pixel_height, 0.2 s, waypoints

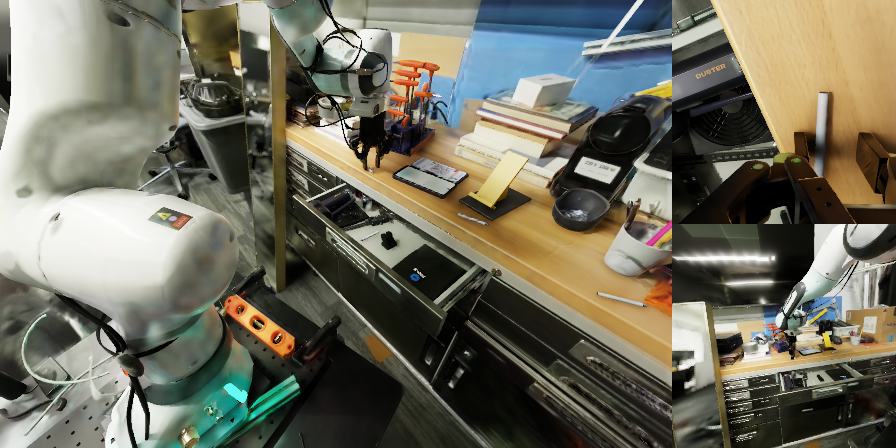R 98 416 770, 2 100 -2, 96 -1 28, 35. Camera 429, -2 65 76, 100 3 0

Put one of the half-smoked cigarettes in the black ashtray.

R369167006502500502501
